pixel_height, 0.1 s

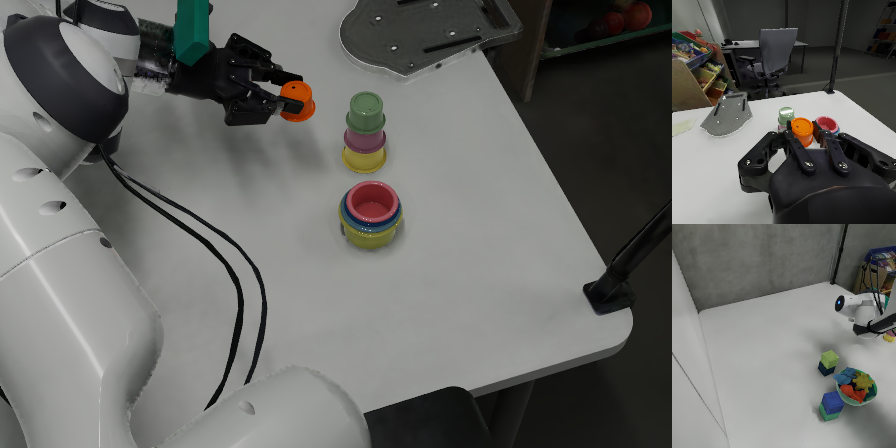R -55 988 913, 91 41 7, 6 2 -100, 41. Camera 1152, 0 81 58, 100 0 0

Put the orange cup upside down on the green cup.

R299099156497501499460
